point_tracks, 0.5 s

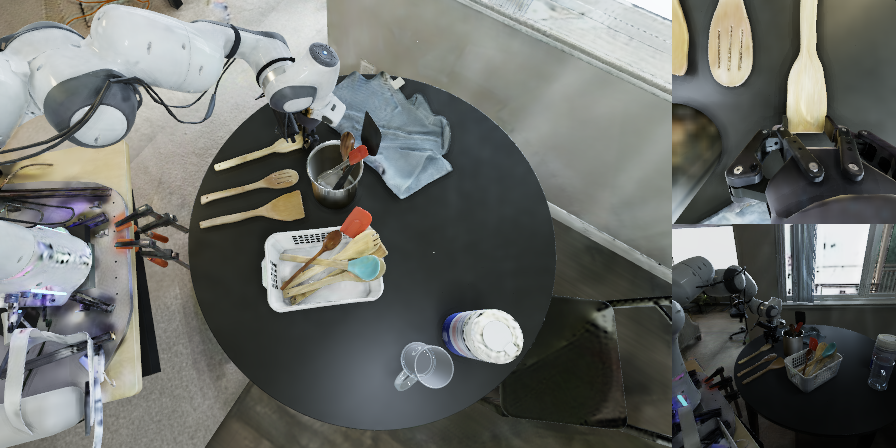R -105 -266 1043, -24 30 92, -35 -91 21, 55. Camera 938, 0 -29 -96
0: (308.7, 115.2, 0.932)
1: (306.3, 148.9, 1.035)
2: (298.3, 127.9, 1.051)

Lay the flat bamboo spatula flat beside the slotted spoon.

0: (308.3, 114.8, 0.933)
1: (304.1, 143.7, 1.040)
2: (299.7, 132.4, 1.048)
